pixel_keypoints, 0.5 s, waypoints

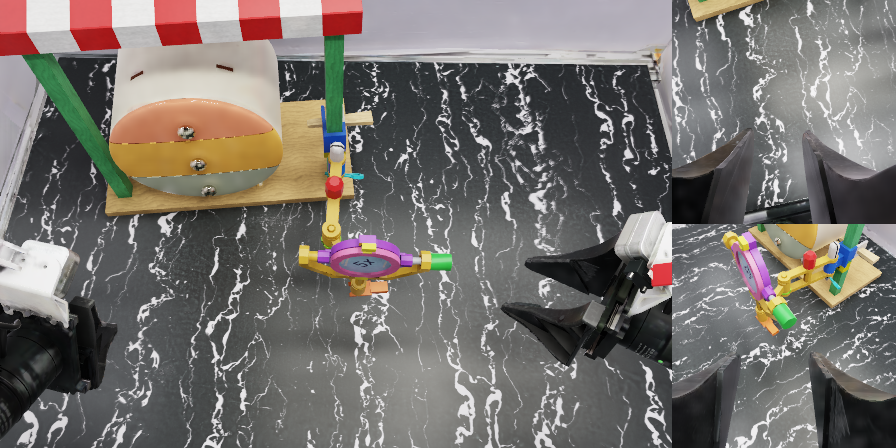R 194 61 591, -83 -42 37, 55 -75 37, 52. L -263 107 634, 20 -47 86, 97 21 -11, 36. Camera 853, 0 -44 -90

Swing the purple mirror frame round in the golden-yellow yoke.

R815674502677628503708544503 L183771500279656500234640500
